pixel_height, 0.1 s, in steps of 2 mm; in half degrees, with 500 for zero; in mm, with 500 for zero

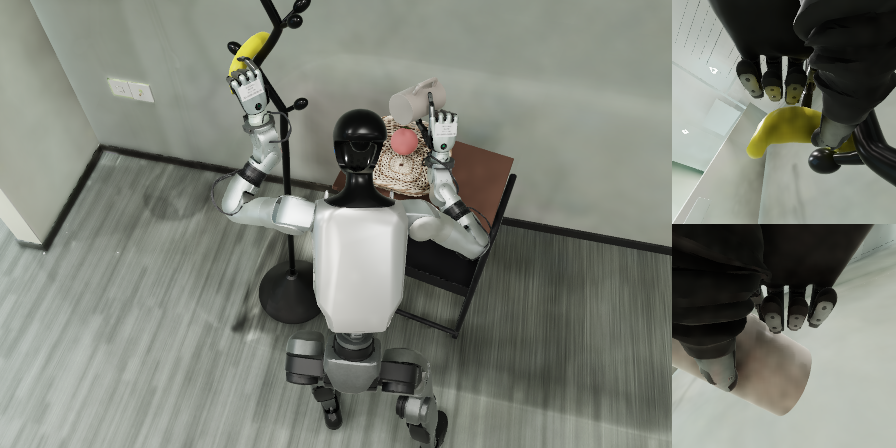R 222 1101 1070, -43 -4 90, -30 95 -10, 64, tips -20 -67 135, -25 -152 133, -3 -86 83, 11 -91 81, 23 -97 75. L -215 959 1066, -26 -12 96, -8 -99 -15, 29, tips 4 80 135, 4 124 137, 9 90 84, 21 92 80, 32 98 73. Camera 2098, 0 83 55, 100 0 0

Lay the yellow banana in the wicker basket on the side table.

R436105501506519483457t500500500i500500500 L241066570501500499471
